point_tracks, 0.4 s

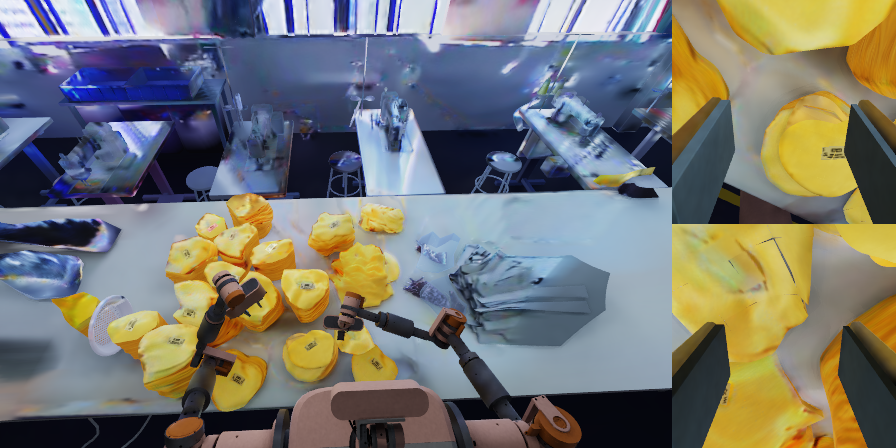R 18 414 1242, -6 37 93, -100 -10 -2, 41. L -298 308 1103, 8 53 84, 78 -56 28, 42. Camera 1349, 0 -67 -74
0: (342.7, 323.6, 1.131)
1: (347.8, 326.3, 1.243)
2: (332.9, 325.0, 1.241)
10: (242.4, 298.2, 1.002)
11: (260.8, 303.6, 1.112)
12: (246.3, 314.5, 1.095)

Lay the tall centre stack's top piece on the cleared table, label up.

0: (338.2, 323.1, 1.206)
1: (343.0, 327.1, 1.316)
2: (328.7, 327.2, 1.311)
10: (242.5, 298.1, 1.002)
11: (260.8, 303.6, 1.112)
12: (246.3, 314.5, 1.094)
